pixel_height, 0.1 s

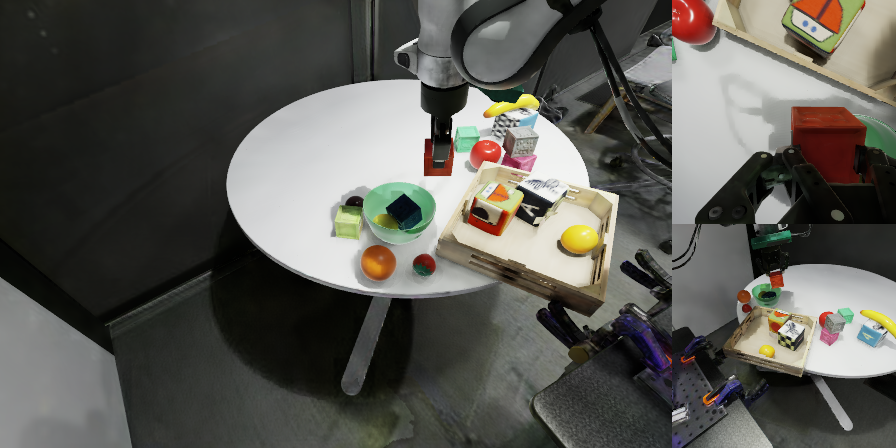R 171 382 543, 10 99 13, -18 14 -97, 45. Camera 559, -6 72 69, 100 8 0

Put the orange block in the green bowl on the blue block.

R420165167501504495459
